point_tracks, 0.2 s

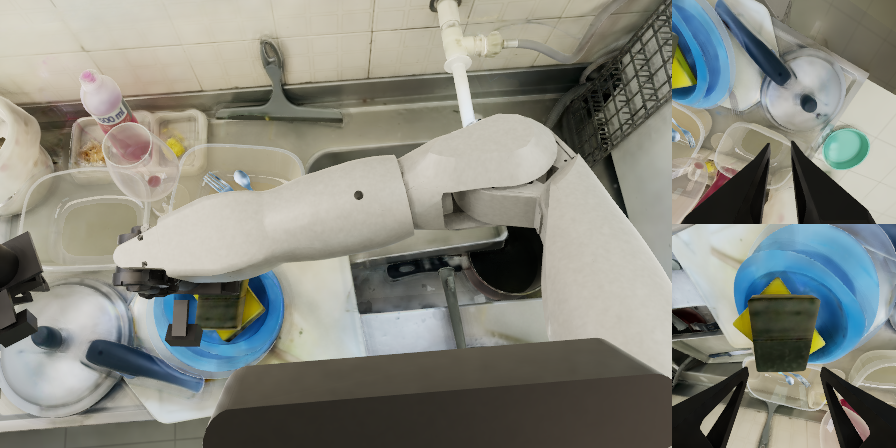R -192 81 872, 18 18 97, -98 2 17, 86. L -435 96 817, 7 41 91, -87 47 -15, 24. Camera 1012, 0 -30 -95
0: (176.8, 267.6, 0.756)
1: (244.3, 275.8, 0.863)
2: (179.5, 276.4, 0.881)
10: (-17.3, 260.8, 0.708)
11: (20.9, 297.4, 0.814)
12: (49.5, 282.9, 0.821)

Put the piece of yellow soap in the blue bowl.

0: (184.4, 236.2, 0.752)
1: (246.1, 242.8, 0.866)
2: (178.7, 248.1, 0.874)
10: (-17.5, 260.8, 0.708)
11: (20.6, 297.6, 0.814)
12: (49.5, 282.8, 0.821)
